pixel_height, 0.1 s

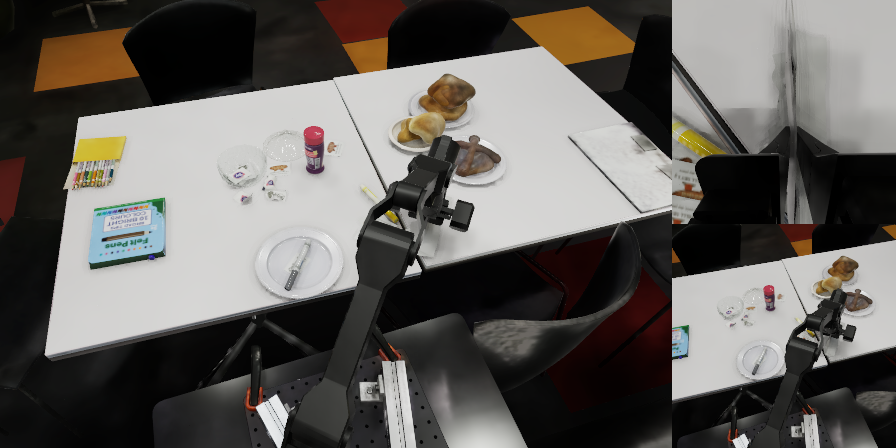R 209 831 731, 14 92 37, 93 0 -37, 3. Camera 851, 0 76 65, 100 0 0

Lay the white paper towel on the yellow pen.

R427218020500500500539
